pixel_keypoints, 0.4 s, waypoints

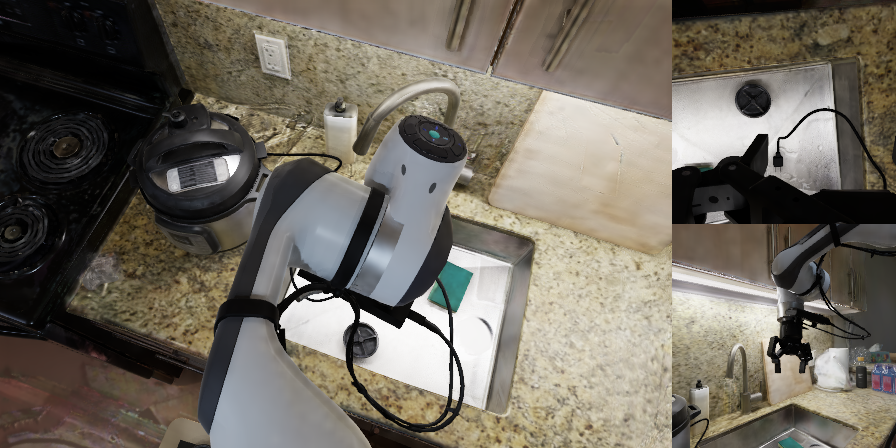R 13 93 718, -23 51 83, -88 -47 4, 85. Camera 1105, 0 -44 -90

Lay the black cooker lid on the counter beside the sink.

R407436493444517497404455527
